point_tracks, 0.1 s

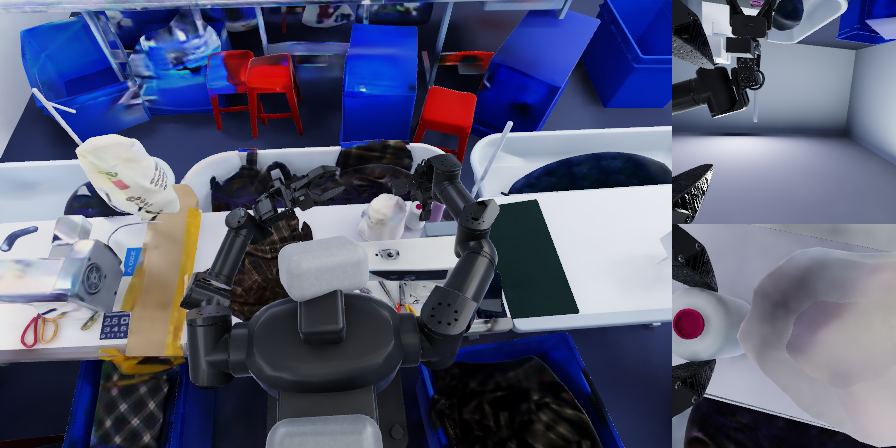R 307 -43 1454, -1 51 86, -26 -83 50, 66. L 23 -143 1179, 91 -42 2, -21 -51 -84, 92. Camera 1308, -2 -51 -86
0: (424.0, 194.0, 1.351)
1: (421.6, 221.9, 1.432)
2: (413.4, 203.4, 1.475)
10: (307.9, 193.4, 1.177)
11: (339.9, 165.5, 1.132)
12: (347.1, 187.9, 1.226)

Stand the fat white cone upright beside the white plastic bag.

0: (424.0, 194.5, 1.353)
1: (421.2, 221.1, 1.438)
2: (414.0, 205.0, 1.475)
10: (307.9, 193.4, 1.177)
11: (339.9, 165.5, 1.132)
12: (347.1, 187.7, 1.226)
